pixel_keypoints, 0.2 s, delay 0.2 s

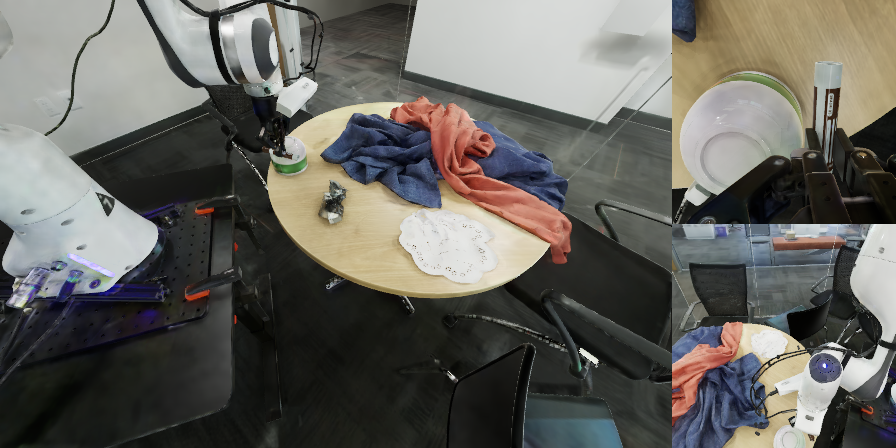R -161 -212 680, 2 59 80, -37 75 -55, 15. Camera 507, -1 -62 -78

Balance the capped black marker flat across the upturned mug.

R438292536447355523447359534
